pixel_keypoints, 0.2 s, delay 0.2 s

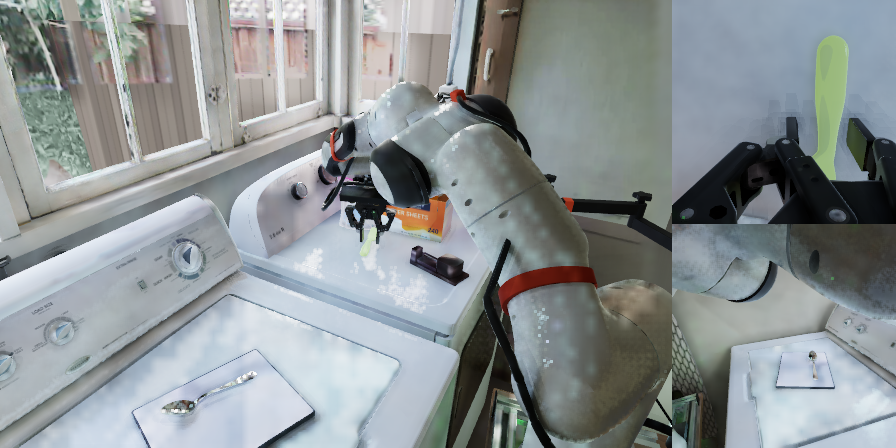R 94 40 1238, 2 90 43, -96 -11 27, 42. Camera 606, 0 -90 -44

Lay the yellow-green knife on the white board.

R533469511545531511520526512
